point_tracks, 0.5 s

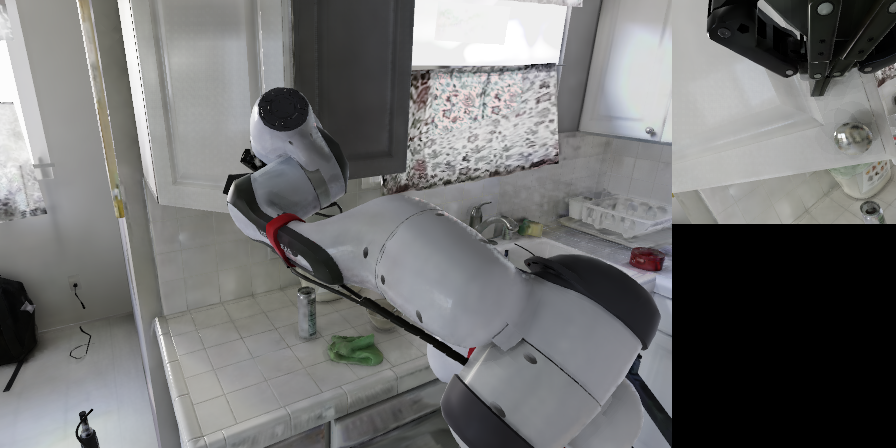R -136 -98 926, -19 17 97, 93 34 13, 0. Camera 995, 0 -94 -34
0: (274.7, 159.3, 0.810)
1: (266.7, 175.4, 0.925)
2: (275.8, 178.8, 0.928)

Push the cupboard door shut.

0: (295.8, 145.3, 0.873)
1: (281.8, 164.8, 0.984)
2: (290.4, 167.6, 0.988)
